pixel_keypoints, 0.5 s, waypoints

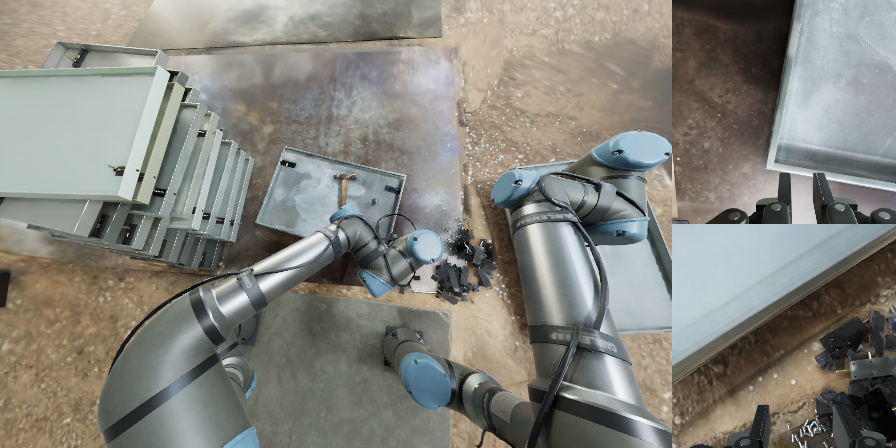R 602 -32 606, 29 32 90, -47 87 -16, 45. L 193 111 711, -3 19 98, 10 -98 19, 17. Camera 836, -6 -21 -98

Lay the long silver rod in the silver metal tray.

R711460503687474501682496503 L600603477584585482585606478
